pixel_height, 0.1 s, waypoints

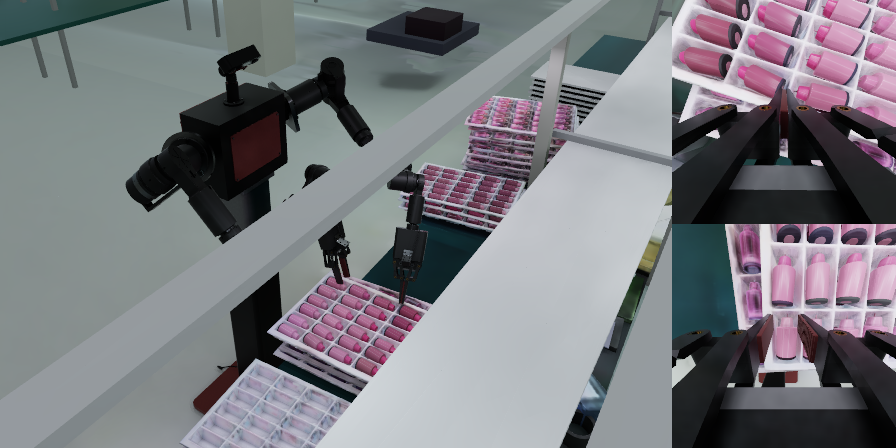R 21 1206 1468, 24 96 -16, -56 0 -83, 32. L 203 1220 1375, -14 87 -48, -96 0 27, 0. Camera 1435, 0 56 83, 100 0 0

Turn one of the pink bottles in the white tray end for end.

R343278224499499501489 L402299214501501500500
